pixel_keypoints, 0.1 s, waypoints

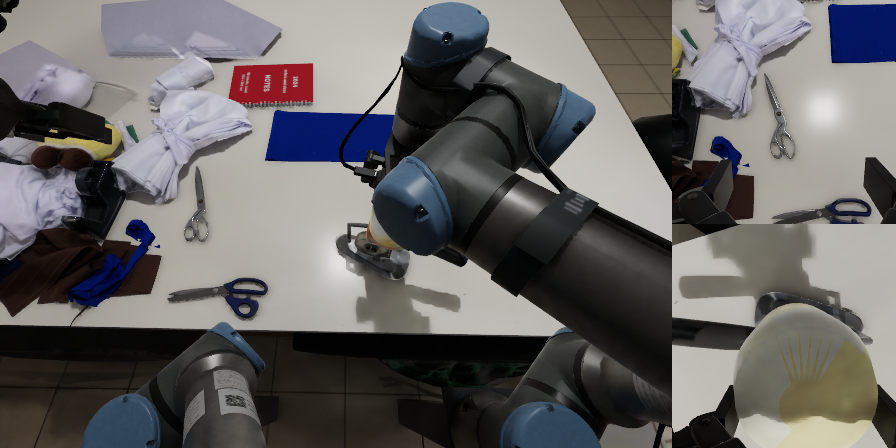R 118 -45 584, 2 48 87, -96 -24 15, 84. L -360 -122 435, 0 -4 100, 100 3 0, 87. Camera 765, -1 -47 -88

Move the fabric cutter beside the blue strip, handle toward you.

R584395494586466501553453492
